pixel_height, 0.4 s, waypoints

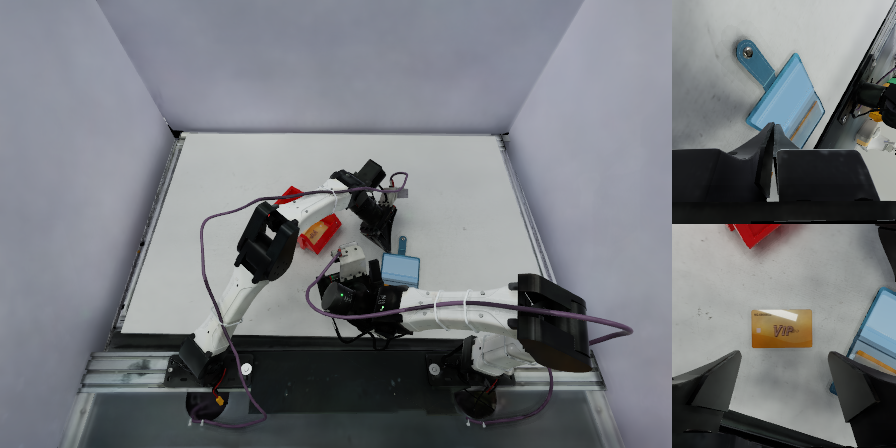R 27 790 289, -21 65 73, 96 -2 30, 94. L 140 814 417, 68 68 -28, 49 -70 -53, 0. Camera 857, 0 86 51, 100 0 0

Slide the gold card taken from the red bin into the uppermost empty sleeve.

R346289050499497501501
